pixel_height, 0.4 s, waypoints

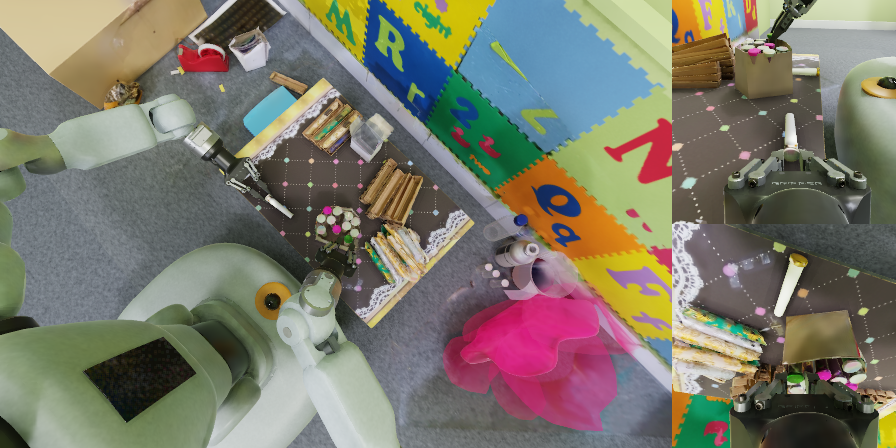R 32 880 113, 28 77 57, -89 -2 46, 20. L -179 963 240, 68 50 -54, -62 0 -78, 19. Camera 977, 0 99 17, 100 0 0

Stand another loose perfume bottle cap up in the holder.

R344247124500501500514 L264192067515512498486
